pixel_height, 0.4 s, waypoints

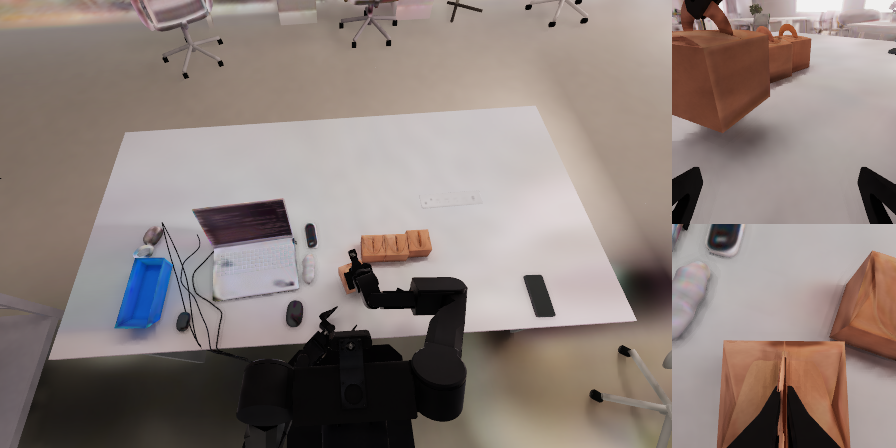R 46 1159 389, -20 82 54, 94 0 35, 4. L 11 1253 230, 68 10 72, 73 0 -69, 99. Camera 1311, -2 89 45, 100 2 0

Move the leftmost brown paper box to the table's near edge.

R367280143500482498496 L345318058500500500500
